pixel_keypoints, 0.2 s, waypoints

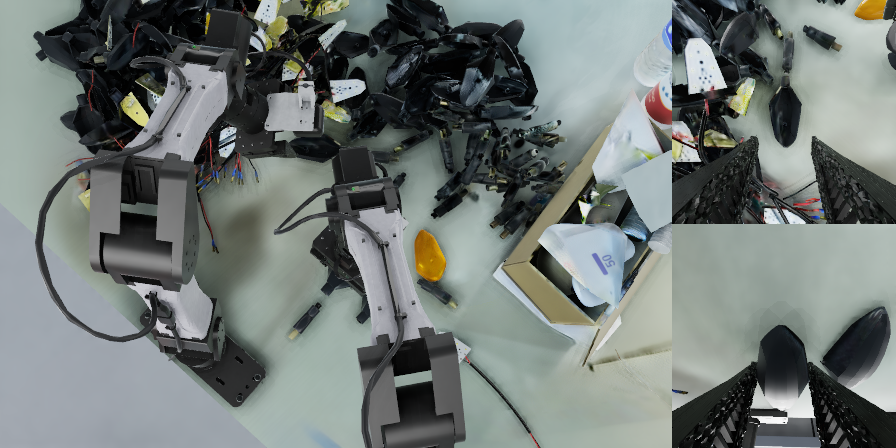R 12 71 1043, -15 39 91, 76 63 -15, 53. L -68 -132 1047, 50 22 84, -6 97 -22, 56. Camera 1052, 0 -24 -97

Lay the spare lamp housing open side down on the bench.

R522527500487544501529597499 L411337518457411517460346516
